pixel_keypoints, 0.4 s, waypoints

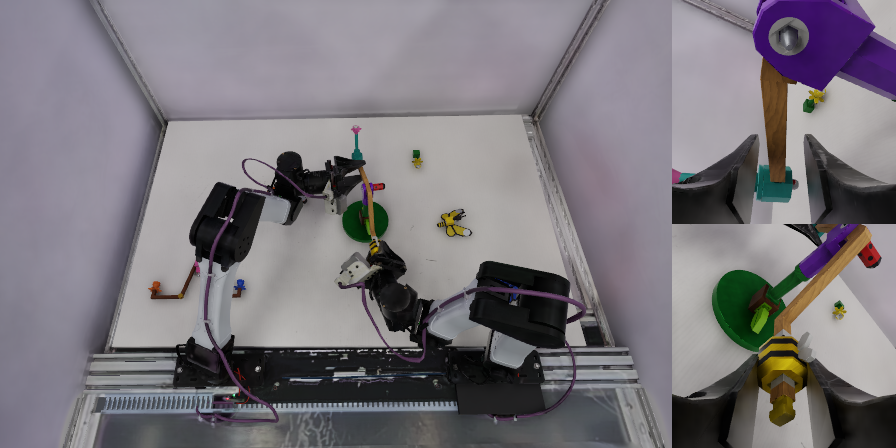R 94 59 942, -32 -77 55, 65 -60 -46, 34. L 63 -133 1024, 99 -12 3, 8 83 55, 33. Camera 968, -3 -48 -88

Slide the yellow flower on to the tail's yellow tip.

R561604500537541492544534509 L478428503525433504524405504
